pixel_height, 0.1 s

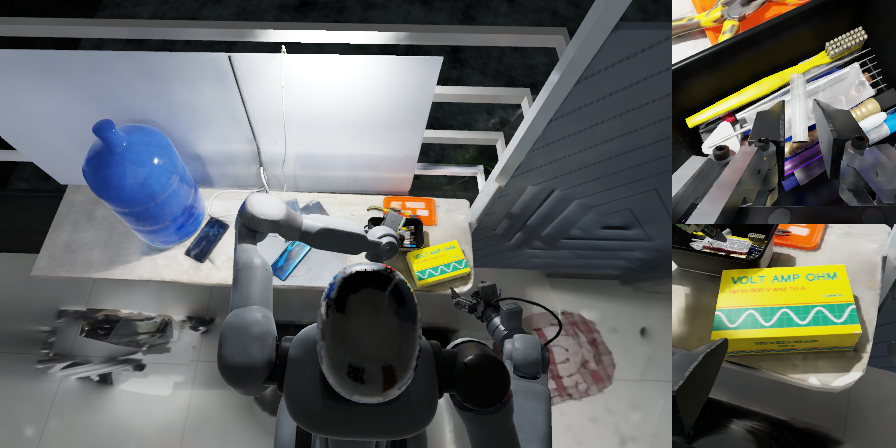R 380 1125 371, -19 59 78, 98 3 21, 98. L 192 1223 593, 27 82 50, 88 0 -48, 21. Camera 1272, -1 89 46, 100 1 0

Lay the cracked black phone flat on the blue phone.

L392229084500500500517
